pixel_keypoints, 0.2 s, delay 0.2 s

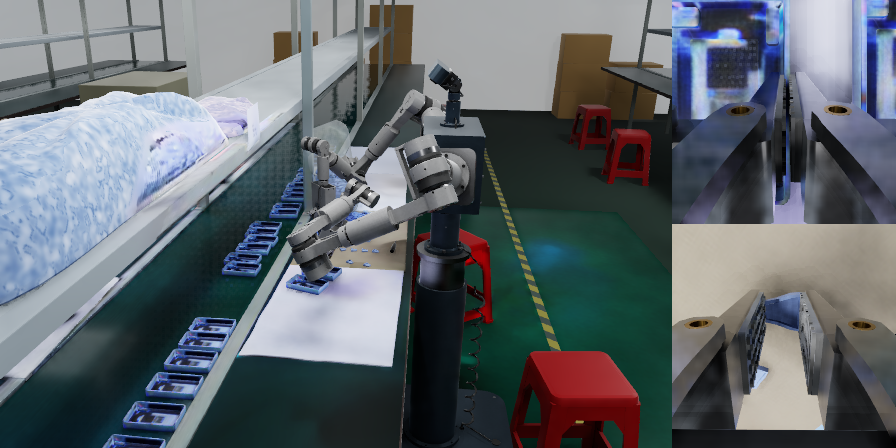R -41 52 2146, 0 94 34, -52 -29 80, 17. L -66 158 1905, -34 81 47, 44 -31 84, 1. Camera 831, 0 -94 -34

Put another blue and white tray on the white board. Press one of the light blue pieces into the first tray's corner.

R488473500490524502486521498 L492531500481575503476581498
